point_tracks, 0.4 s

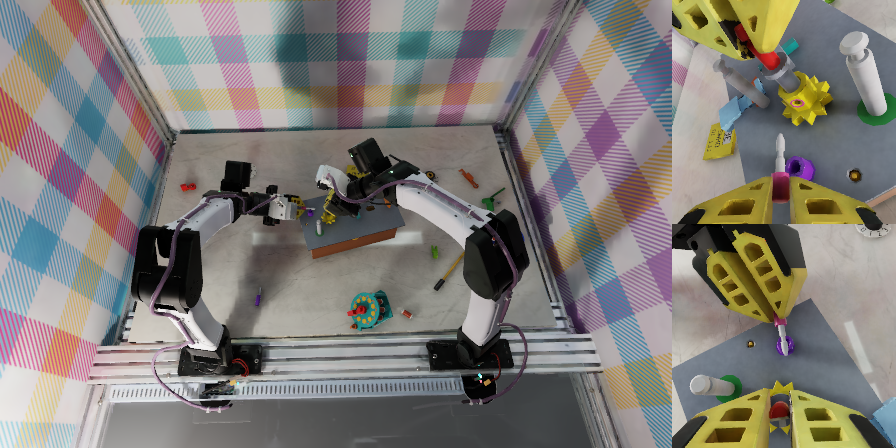R -18 -51 931, -68 23 70, 21 -85 48, 9. L -94 -43 968, 87 5 48, -8 100 4, 8. Camera 959, -1 -49 -87
0: (363.8, 190.1, 0.847)
1: (327.7, 208.7, 0.924)
2: (330.2, 199.2, 0.938)
10: (255.4, 204.2, 0.910)
11: (299.8, 213.0, 0.968)
12: (300.7, 202.5, 0.967)

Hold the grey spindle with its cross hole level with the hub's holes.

0: (363.4, 190.0, 0.849)
1: (327.4, 206.9, 0.927)
2: (329.0, 200.4, 0.937)
10: (255.6, 206.0, 0.910)
11: (300.3, 214.1, 0.966)
12: (300.9, 206.5, 0.966)
